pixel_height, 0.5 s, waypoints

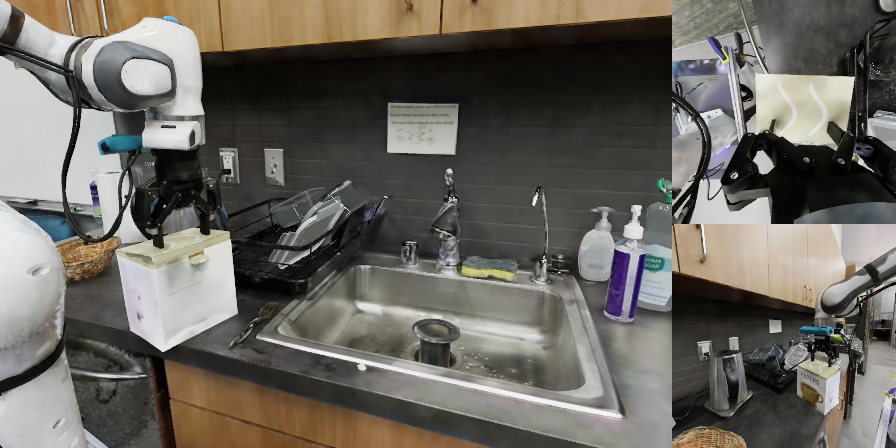R -270 220 681, -8 100 4, 59 1 81, 88. Camera 386, 0 27 96, 100 2 0

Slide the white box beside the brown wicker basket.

R186238172503501502500
